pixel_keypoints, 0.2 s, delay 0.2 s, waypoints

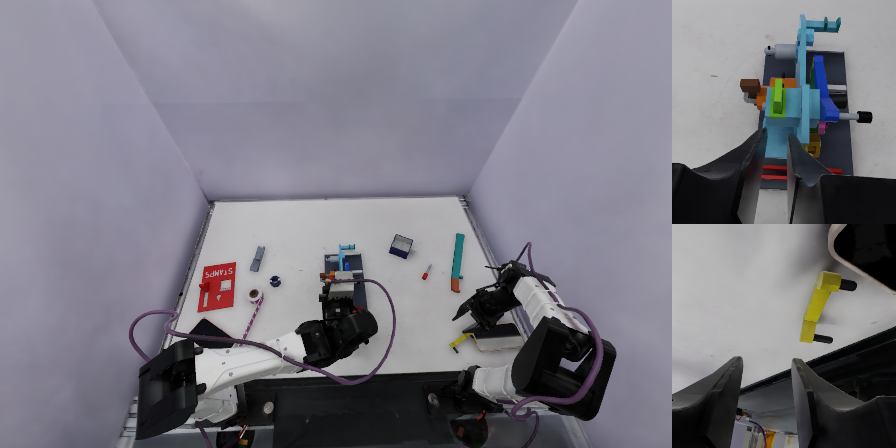R 376 296 787, -22 59 78, 55 73 -40, 37. L 0 184 732, -4 -59 81, 100 -3 3, 18. Camera 878, 0 -62 -79

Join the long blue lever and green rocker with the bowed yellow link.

R652639503621655490633678485 L502659500508599499491599499
